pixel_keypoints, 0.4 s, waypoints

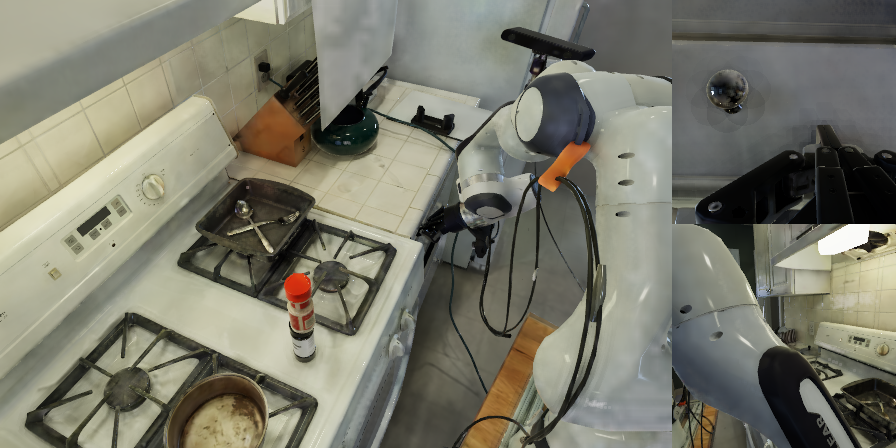R 231 23 1202, -62 30 73, -42 65 -63, 0. Camera 777, 0 -71 -71

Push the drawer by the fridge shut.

R628494494595500507587525479
